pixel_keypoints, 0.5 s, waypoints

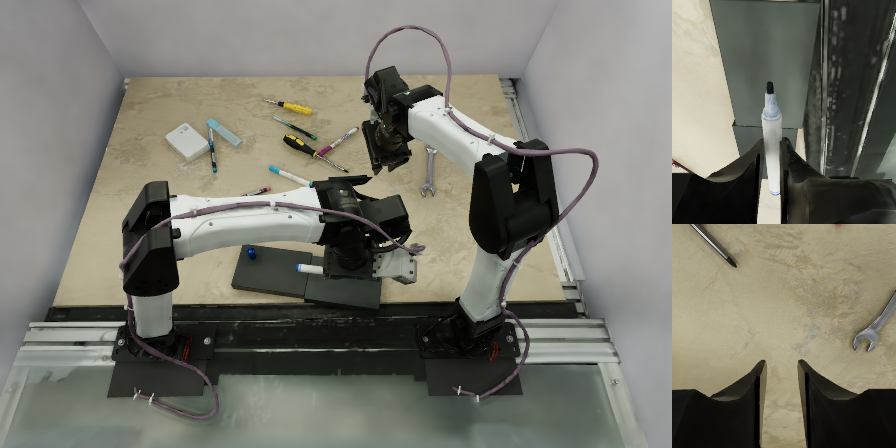R 104 -129 897, -10 12 99, 97 -22 12, 27. L 5 91 769, 13 45 88, -12 89 -44, 14. Camera 830, 0 -49 -87

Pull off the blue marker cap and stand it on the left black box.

R579388489557407493574405490 L504525554512572546514558539
